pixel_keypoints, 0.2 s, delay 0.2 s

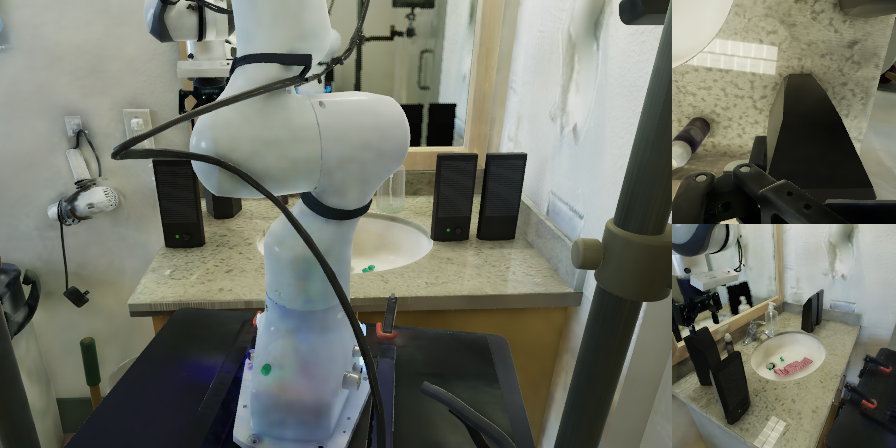R -299 -224 1241, -1 91 41, -99 6 -15, 87. Camera 526, 0 -91 -40

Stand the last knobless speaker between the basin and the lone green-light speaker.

R376288511405361509357364507
